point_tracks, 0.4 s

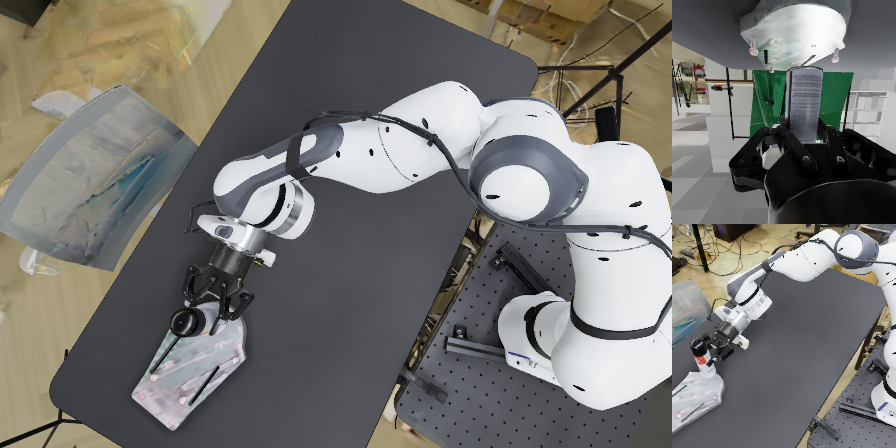R -261 192 791, -45 89 -1, 89 44 -10, 53. Camera 973, 0 -21 -98
0: (228.8, 267.8, 0.792)
1: (184.6, 314.5, 0.795)
2: (217.0, 332.4, 0.787)

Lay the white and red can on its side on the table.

0: (227.9, 268.5, 0.792)
1: (192.3, 320.0, 0.792)
2: (207.3, 328.2, 0.789)
